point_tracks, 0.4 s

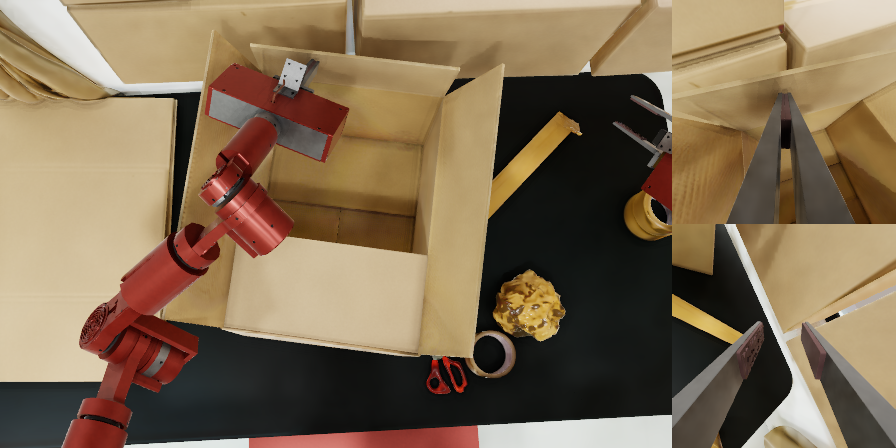R 472 -175 1036, -46 -59 66, 38 -81 -45, 39. L -35 -218 918, 29 -58 76, 92 38 -6, 0. Camera 1221, 0 -20 -98
0: (693.7, 153.2, 0.957)
1: (620.7, 130.4, 1.049)
2: (642.5, 97.7, 1.023)
10: (281.2, 107.6, 0.827)
11: (317.9, 72.4, 0.918)
12: (304.8, 67.2, 0.919)

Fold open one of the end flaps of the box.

0: (693.6, 153.2, 0.957)
1: (620.6, 130.5, 1.049)
2: (642.5, 97.5, 1.022)
10: (282.1, 96.5, 0.835)
11: (318.9, 56.1, 0.918)
12: (305.7, 51.3, 0.920)
